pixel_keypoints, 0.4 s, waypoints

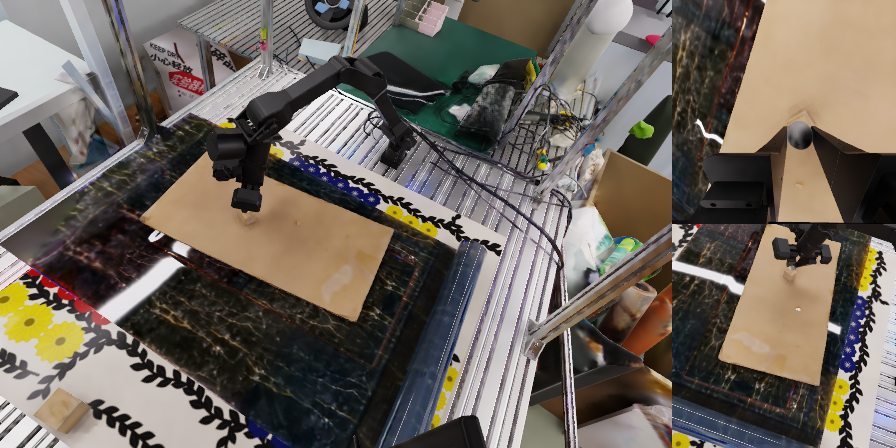R -218 -46 914, -30 73 61, -7 -66 75, 24. Camera 797, 13 -59 -79

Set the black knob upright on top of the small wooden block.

R419415508411483510412468504
